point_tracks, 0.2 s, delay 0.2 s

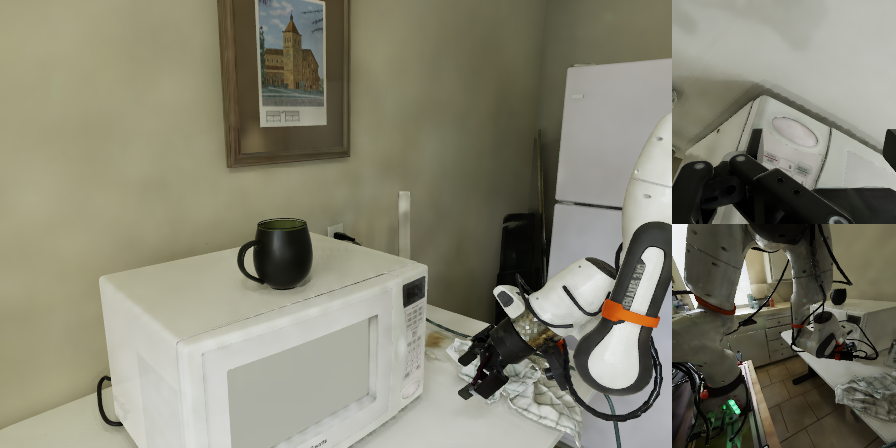R 247 306 909, -56 68 47, -23 42 -88, 88. Camera 595, -1 -98 -22
0: (506.0, 345.8, 0.852)
1: (461.0, 360.7, 0.957)
2: (461.4, 400.2, 0.862)

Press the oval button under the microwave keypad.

0: (503.6, 343.4, 0.854)
1: (457.8, 357.5, 0.959)
2: (457.5, 396.4, 0.864)
